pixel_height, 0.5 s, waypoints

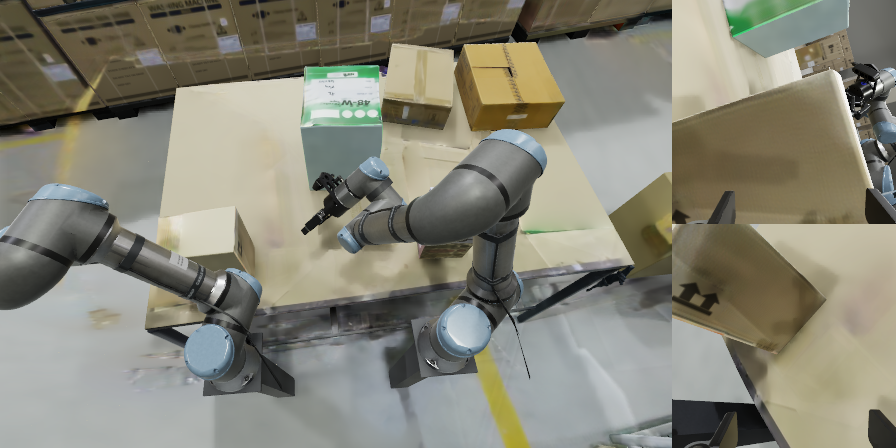R -111 994 539, -66 72 -21, 41 58 70, 88. L -633 985 468, 95 25 20, 29 -93 -24, 88. Camera 1236, -2 87 48, 100 3 0

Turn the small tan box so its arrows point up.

R265247135490461539500 L163263139502505474500
